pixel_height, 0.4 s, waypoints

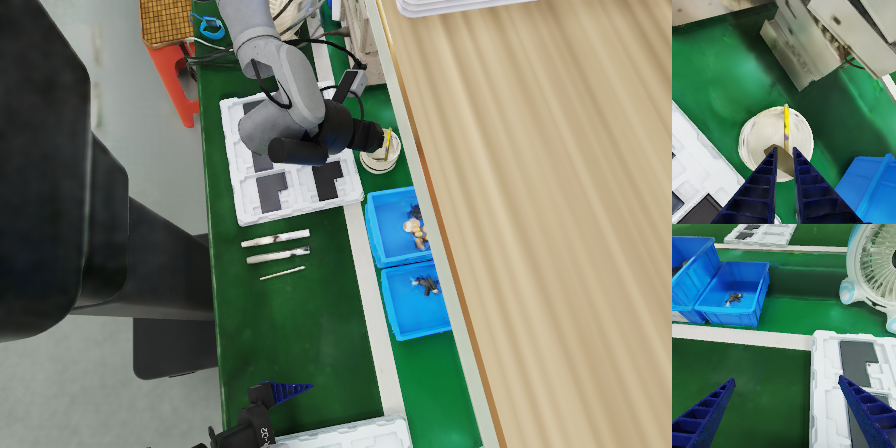R -27 569 -142, 79 56 26, 31 0 -95, 103. L 84 629 372, 59 73 35, 79 -43 -43, 17. Camera 707, 0 96 29, 100 0 0

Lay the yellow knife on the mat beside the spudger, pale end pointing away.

R318424139 L386142049500497503499
